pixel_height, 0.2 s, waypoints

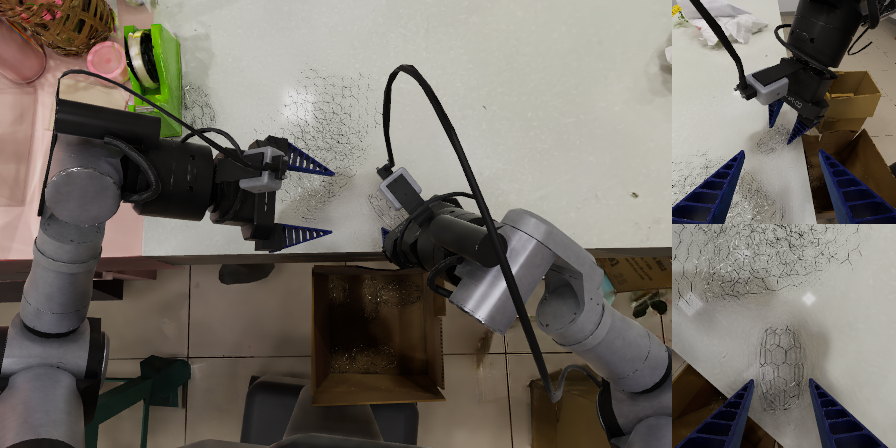R 104 780 138, -32 87 38, 76 0 65, 55. L -7 649 136, 91 42 -4, -4 0 -100, 75. Camera 804, 1 99 16, 100 -1 0

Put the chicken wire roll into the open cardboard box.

R398219022500500500488 L326202155500500500499
